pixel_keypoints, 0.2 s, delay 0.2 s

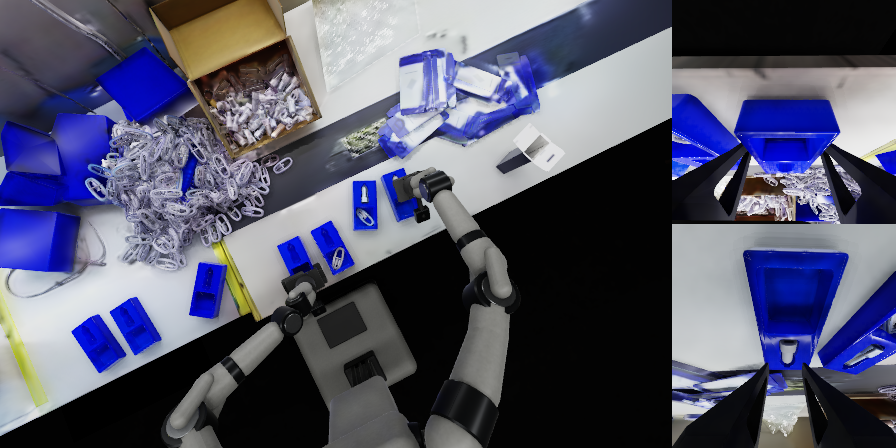R 214 -121 1027, -9 -14 99, -93 35 -4, 39. L -105 157 1037, -18 -23 96, -90 43 -6, 79. Camera 1079, 0 -11 -99

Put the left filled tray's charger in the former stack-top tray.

R579445504577438504556450503 L471597504455583504480564503
